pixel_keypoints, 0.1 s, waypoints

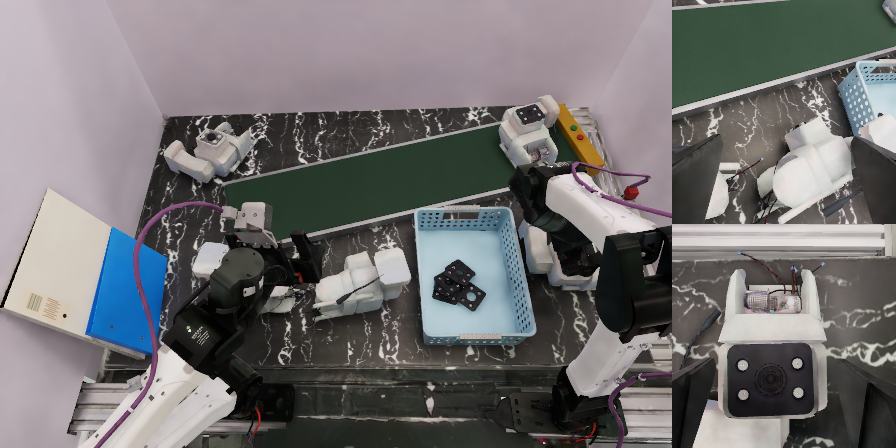R 494 53 946, 84 33 44, -4 84 -54, 88. L -72 39 847, 33 -63 70, 91 0 -42, 92. Camera 968, -5 -52 -85

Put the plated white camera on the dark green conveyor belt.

R709514505740504508754579506 L431607500488534500433532500
